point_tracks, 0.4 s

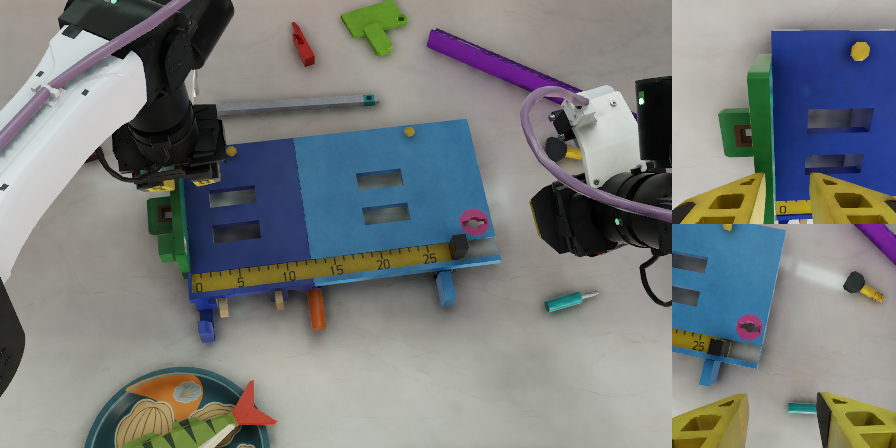R 214 -19 763, -22 -7 97, 93 -32 19, 34. L -152 -46 836, 0 38 92, 99 -14 6, 22. Camera 859, 4 -41 -91
0: (646.6, 210.5, 0.646)
1: (543.9, 212.3, 0.758)
2: (595.3, 194.0, 0.768)
10: (160.8, 117.4, 0.726)
11: (204.8, 174.9, 0.838)
12: (162.9, 180.4, 0.835)

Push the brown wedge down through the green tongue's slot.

0: (646.4, 210.3, 0.647)
1: (543.6, 212.3, 0.758)
2: (595.3, 193.8, 0.768)
10: (148.0, 103.8, 0.700)
11: (192.2, 167.9, 0.812)
12: (148.3, 173.1, 0.808)
